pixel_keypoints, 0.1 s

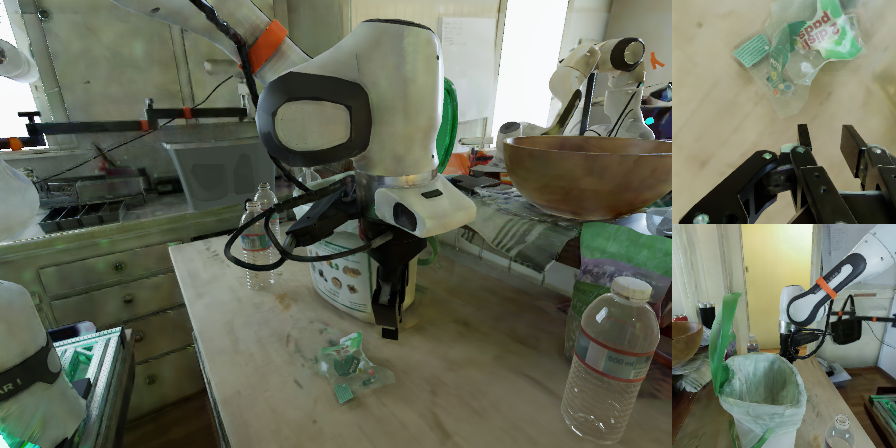R 76 132 442, 6 90 43, 31 -42 85, 30. Camera 369, -3 -94 -33

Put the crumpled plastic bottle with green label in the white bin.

R533518494529663473539621495
